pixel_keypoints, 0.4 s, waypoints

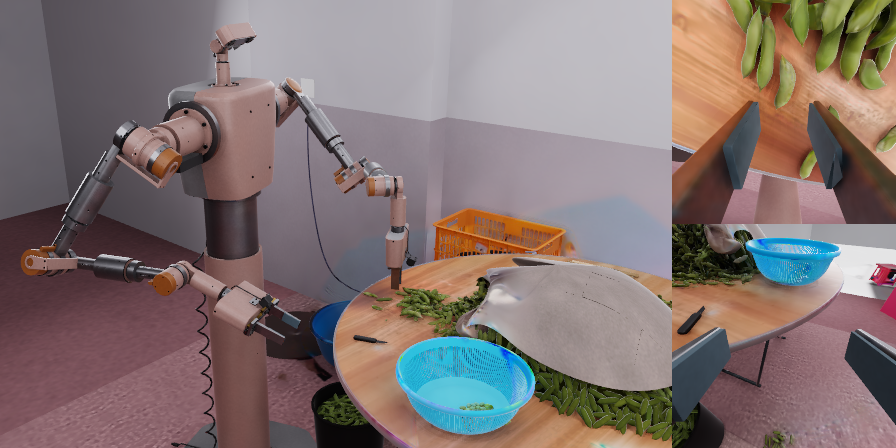R -113 245 1550, 87 45 -20, -35 29 -89, 78. L 173 167 1930, 1 94 34, -24 33 -91, 32. Camera 859, 0 -94 -34

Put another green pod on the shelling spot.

R408622501 L560538501557600503561591499
